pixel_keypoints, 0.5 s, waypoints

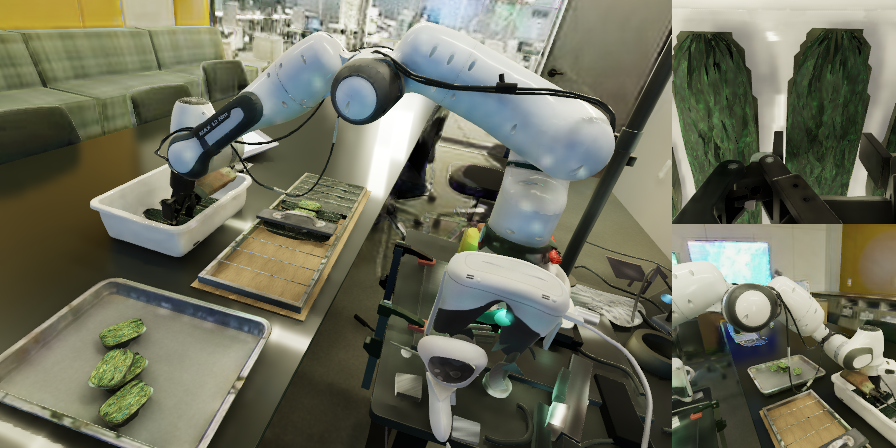R -425 -6 1031, -30 79 53, -30 45 -84, 59. Camera 586, 12 -86 -50

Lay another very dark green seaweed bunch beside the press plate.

R349444503353490500336507507
